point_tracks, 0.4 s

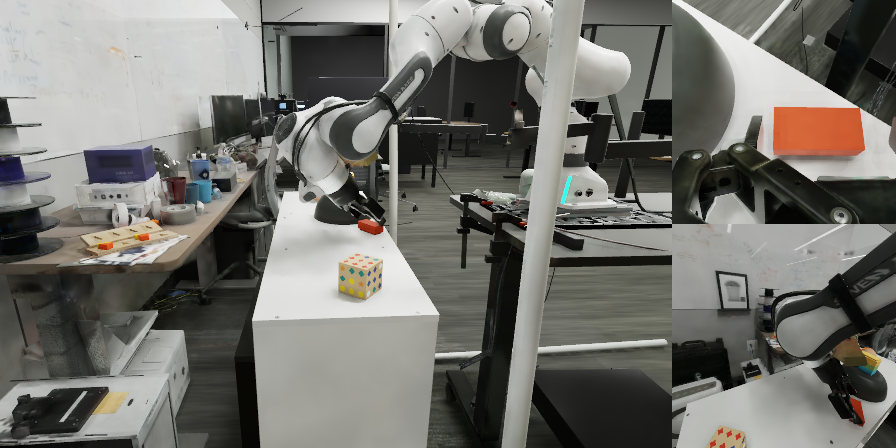R 90 -11 1006, 56 53 64, 63 23 -74, 88. Camera 321, 1 -96 -30
0: (345.5, 192.5, 0.930)
1: (356.9, 215.2, 1.047)
2: (386.2, 224.4, 0.966)

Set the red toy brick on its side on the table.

0: (346.5, 198.0, 0.940)
1: (357.2, 220.3, 1.056)
2: (386.0, 230.3, 0.975)
